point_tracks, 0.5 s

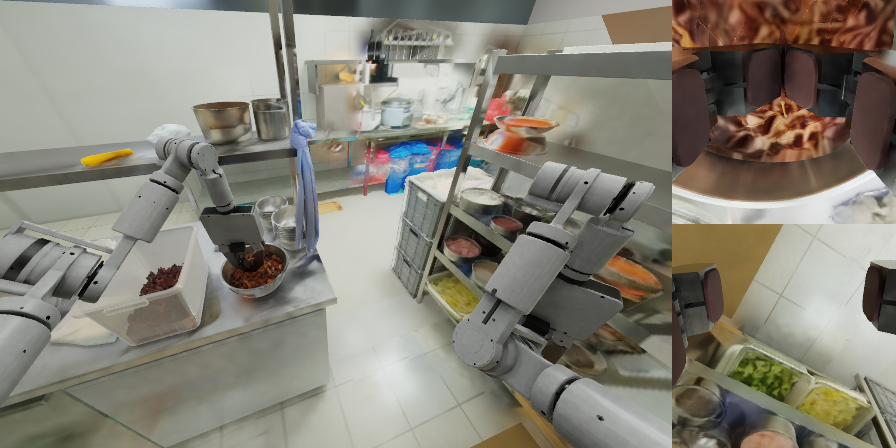R 457 330 605, 2 81 58, -75 -38 55, 101. L -312 166 850, 1 73 68, -100 3 -2, 13. Base. Camera 683, -1 -82 -58
0: (529.9, 323.3, 0.536)
1: (536.5, 365.0, 0.572)
2: (483.3, 334.0, 0.639)
10: (242.8, 247.2, 0.768)
11: (247.6, 268.7, 0.850)
12: (256.5, 268.3, 0.850)
base: (0.000, 0.000, 0.000)

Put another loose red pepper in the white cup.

0: (530.0, 323.3, 0.536)
1: (536.5, 365.0, 0.572)
2: (483.4, 334.0, 0.639)
10: (241.6, 240.8, 0.763)
11: (246.6, 263.1, 0.845)
12: (255.4, 262.8, 0.846)
